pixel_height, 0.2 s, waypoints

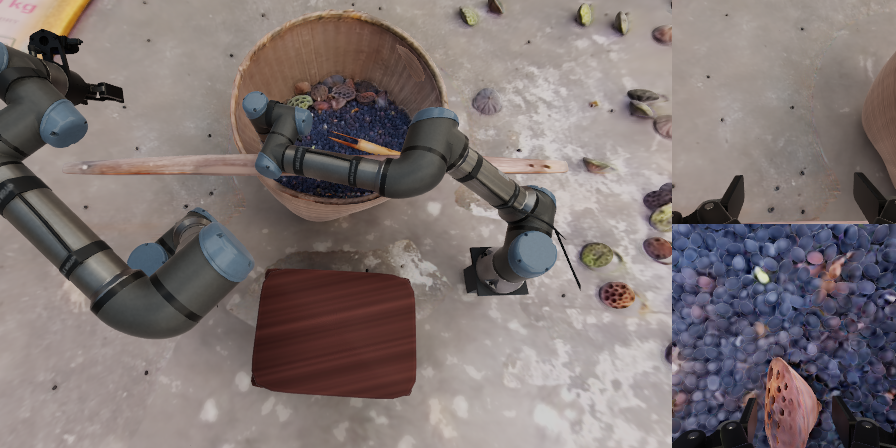R -186 1105 650, 14 99 1, 35 -4 -94, 63. L -578 705 584, -1 88 47, 100 -1 4, 88. Camera 1324, 0 94 34, 100 0 0

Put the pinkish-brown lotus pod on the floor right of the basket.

R286159219500500500459
